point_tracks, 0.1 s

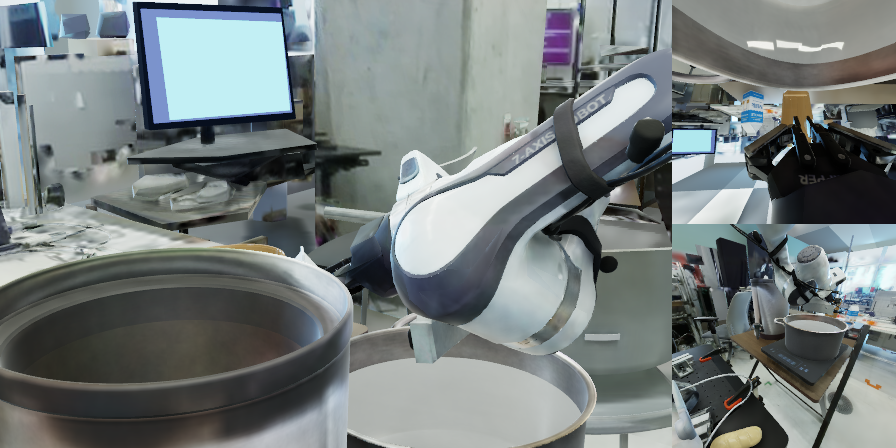R -42 84 843, -70 40 59, -55 22 -81, 16. Camera 513, 0 -97 -26
0: (379.7, 261.5, 0.773)
1: (306.2, 298.4, 0.858)
2: (286.3, 308.7, 0.829)

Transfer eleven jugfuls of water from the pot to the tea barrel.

0: (379.7, 261.5, 0.773)
1: (303.3, 299.9, 0.853)
2: (289.4, 307.1, 0.833)
